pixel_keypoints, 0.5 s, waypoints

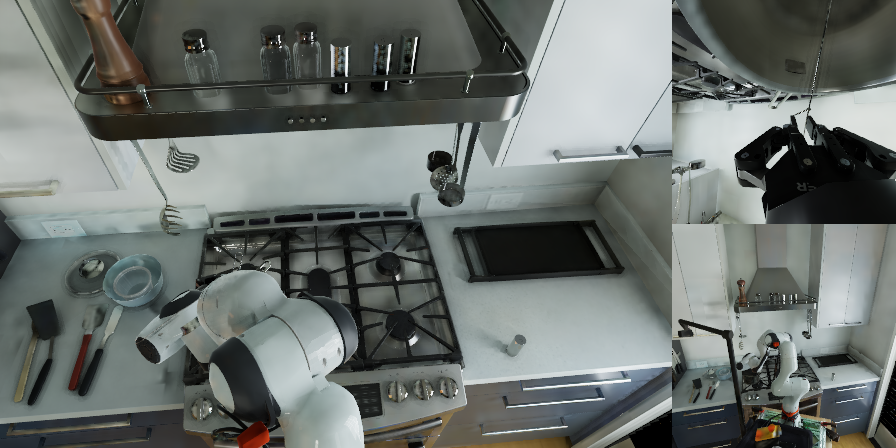R -285 147 1198, 31 -34 89, -94 -26 23, 22. Camera 1196, -1 -65 -76

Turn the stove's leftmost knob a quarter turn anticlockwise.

R374610500409583498389573502
